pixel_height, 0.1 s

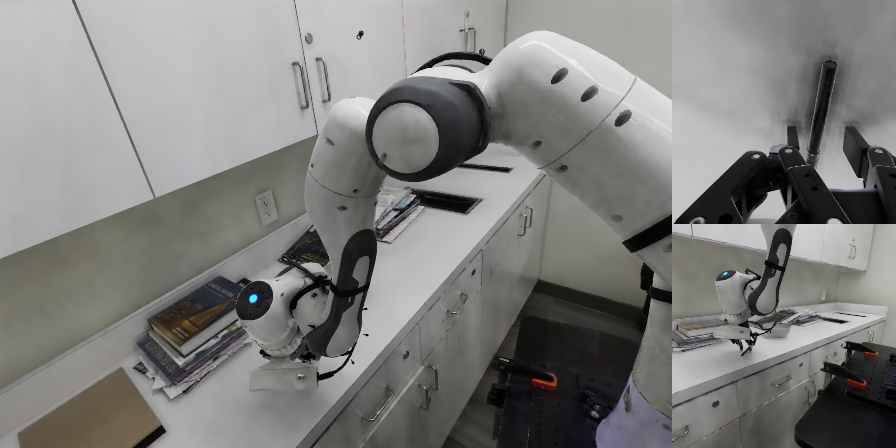R -187 669 617, 2 91 42, -100 0 6, 40. Camera 685, -7 45 89, 99 15 0

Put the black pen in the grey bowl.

R301361017500500500496
